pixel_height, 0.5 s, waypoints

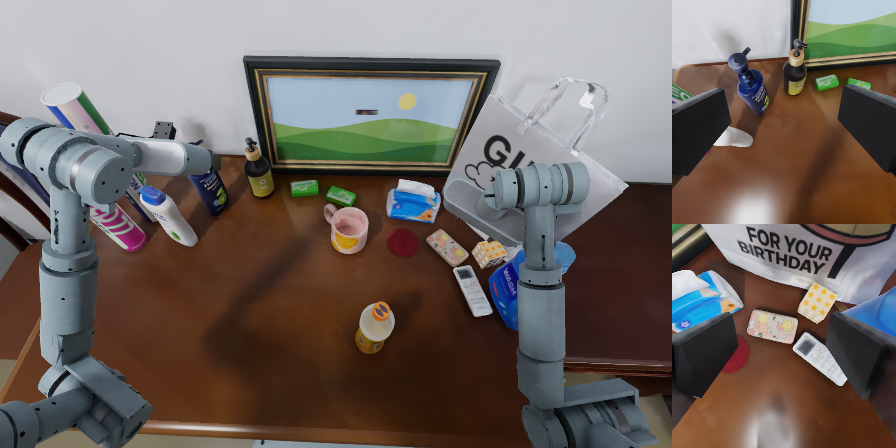R 312 590 381, 29 88 38, 76 2 -64, 73. L -272 449 435, 6 75 66, 100 0 -9, 88. Base. Head 0 57. Camera 785, 1 84 55, 100 -1 0

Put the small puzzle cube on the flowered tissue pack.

R479247097511557474501 B500500500 E500500
